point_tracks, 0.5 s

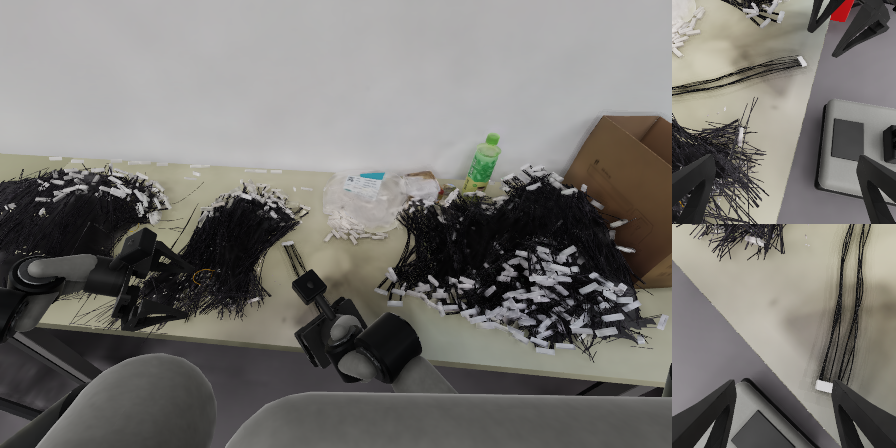R -36 193 619, -42 19 89, 75 -48 46, 61. L -262 114 569, 80 30 52, 18 71 -68, 90. Base. Camera 687, 0 -69 -72
0: (345.5, 334.1, 0.512)
1: (299.4, 341.7, 0.600)
2: (333.2, 314.4, 0.637)
10: (101.4, 275.4, 0.506)
11: (178.6, 319.6, 0.532)
12: (187.2, 265.1, 0.606)
base: (0.000, 0.000, 0.000)

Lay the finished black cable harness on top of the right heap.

0: (345.5, 334.3, 0.512)
1: (299.3, 341.9, 0.600)
2: (333.4, 314.4, 0.637)
10: (101.5, 275.3, 0.506)
11: (178.5, 319.7, 0.532)
12: (187.2, 265.2, 0.606)
base: (0.025, 0.005, 0.002)
